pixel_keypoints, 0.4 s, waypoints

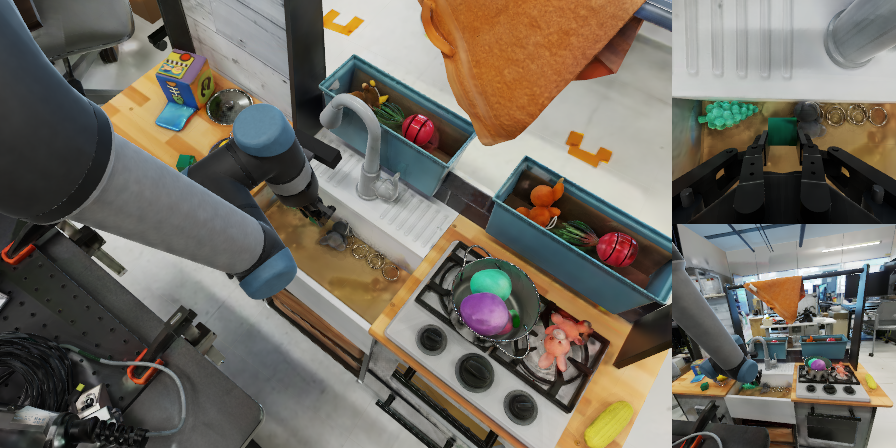R -43 -18 904, 21 39 90, 79 48 -39, 28. Camera 772, 0 -46 -89

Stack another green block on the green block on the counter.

R392394390412438402423444417
